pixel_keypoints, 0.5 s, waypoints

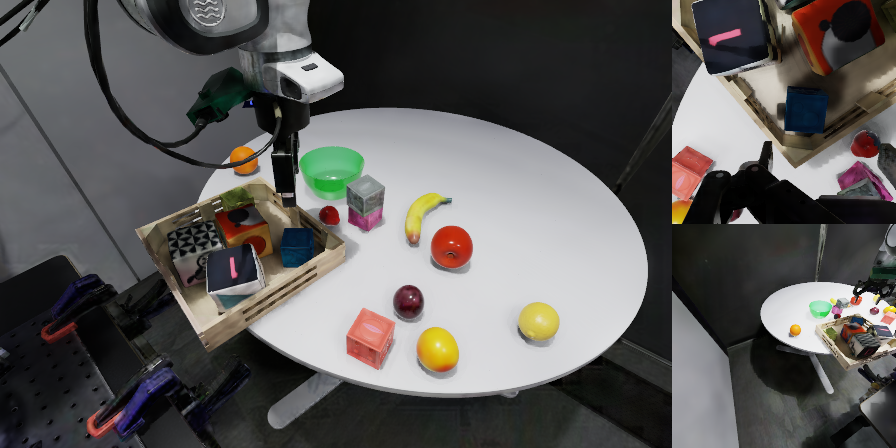R -74 -57 545, 0 75 67, -4 -67 75, 88. Camera 477, -2 -75 -66

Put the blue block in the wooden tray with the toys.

R438339474445479469451419481
